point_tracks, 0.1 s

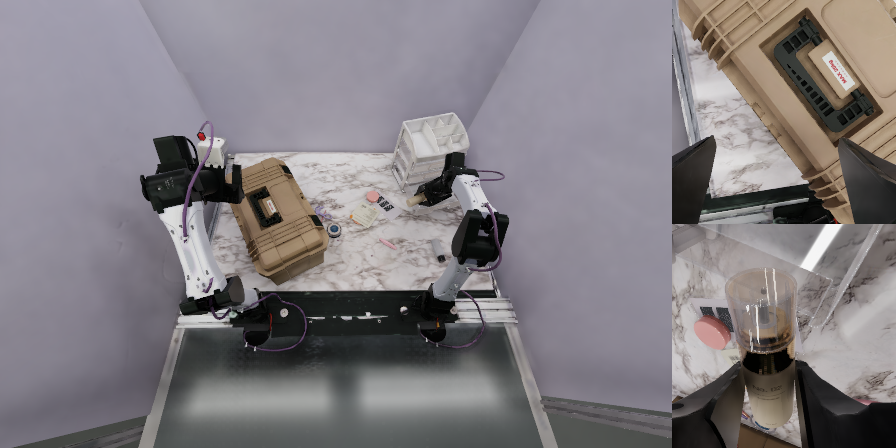R 342 -105 1021, -11 11 99, 43 90 -5, 34. L -310 -94 719, 10 -26 96, 99 14 -7, 86. Camera 953, 1 -49 -87
0: (435.6, 190.8, 0.902)
1: (417.8, 191.9, 1.022)
2: (423.7, 203.8, 1.019)
10: (201.0, 197.7, 0.604)
11: (244.9, 193.5, 0.715)
12: (209.0, 188.7, 0.722)

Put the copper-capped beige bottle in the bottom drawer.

0: (441.8, 185.4, 0.909)
1: (422.8, 187.0, 1.027)
2: (427.2, 196.5, 1.027)
10: (201.0, 197.8, 0.604)
11: (245.1, 193.6, 0.715)
12: (208.9, 188.7, 0.722)
